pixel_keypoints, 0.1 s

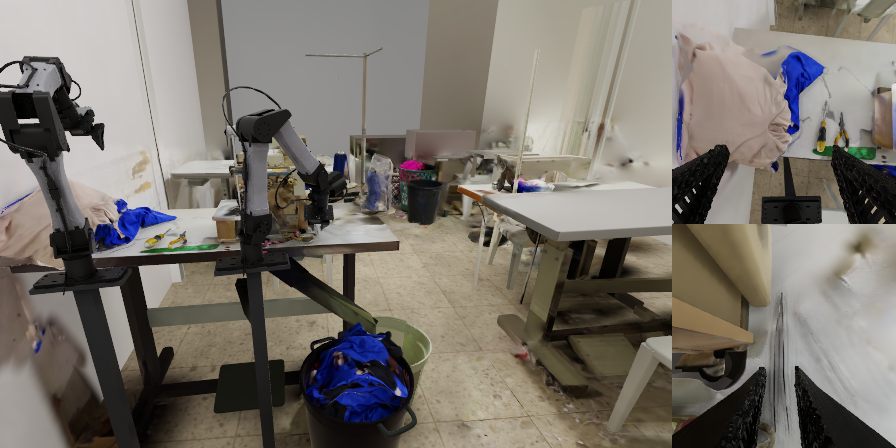R -69 13 1268, -11 61 78, 99 0 14, 29. L -772 -237 1066, -10 64 76, 98 -8 19, 94. Camera 466, 0 -94 -34

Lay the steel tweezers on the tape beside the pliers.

R484476503473509501489509502 L231334500
